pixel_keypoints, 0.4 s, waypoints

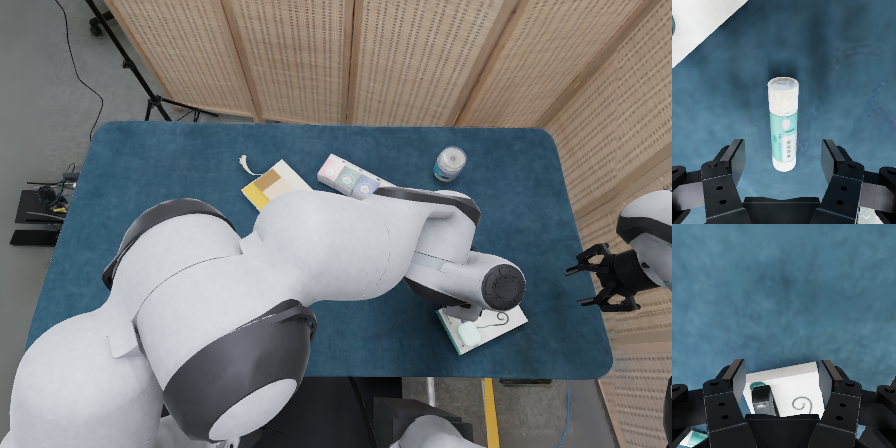R 526 135 744, -26 41 88, 19 91 -37, 54. L 264 98 828, 6 2 100, -97 -21 6, 55. Camera 858, 2 -38 -92

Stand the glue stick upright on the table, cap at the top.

R798569500 L618576543590562537619571537
